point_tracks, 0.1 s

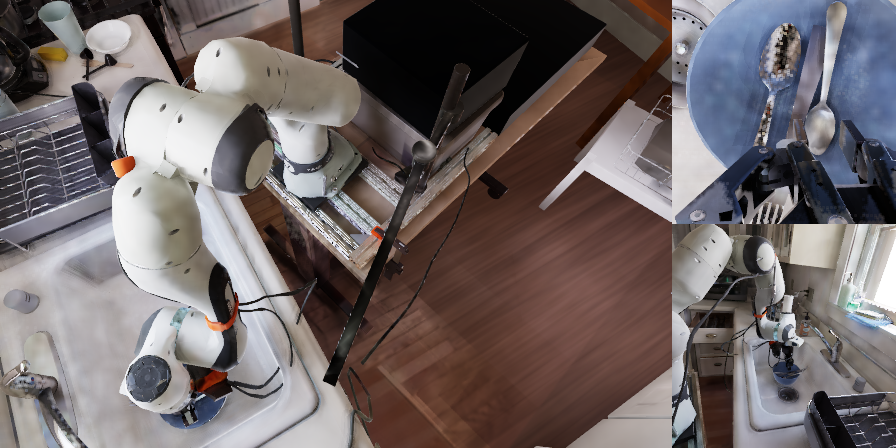R -344 398 943, -14 46 88, 51 79 -33, 30. Camera 918, 0 -43 -90
0: (176.0, 392.1, 0.838)
1: (182.2, 386.9, 0.951)
2: (190.7, 407.4, 0.935)

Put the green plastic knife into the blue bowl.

0: (172.4, 383.9, 0.822)
1: (180.5, 379.1, 0.937)
2: (188.5, 399.9, 0.920)
